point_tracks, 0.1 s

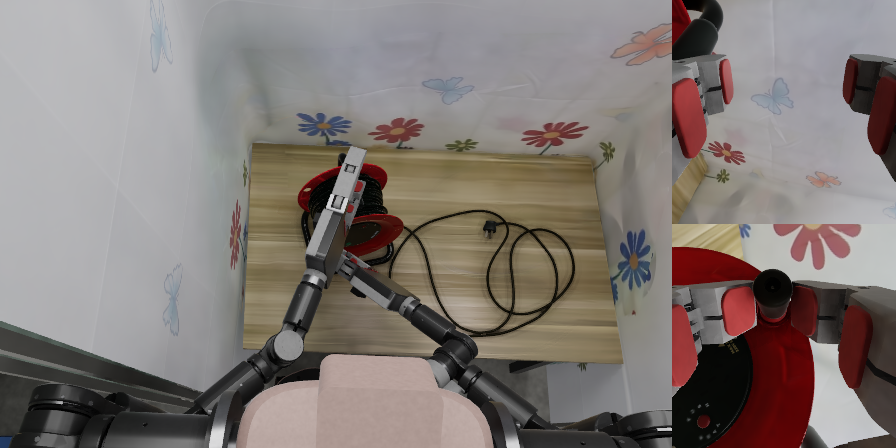R -35 53 1376, -70 -47 54, -49 -24 -84, 21. L 47 -117 1250, 33 -82 47, 1 -49 -87, 101. Camera 1531, 1 -35 -94
0: (357.7, 271.7, 1.312)
1: (325.7, 247.9, 1.394)
2: (317.1, 244.5, 1.359)
10: (339.8, 215.0, 1.194)
11: (358.9, 153.6, 1.197)
12: (356.5, 185.4, 1.303)

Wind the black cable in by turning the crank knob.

0: (365.1, 270.5, 1.311)
1: (329.4, 245.4, 1.382)
2: (323.9, 240.4, 1.346)
10: (339.3, 215.2, 1.193)
11: (358.7, 153.1, 1.195)
12: (355.9, 186.4, 1.304)
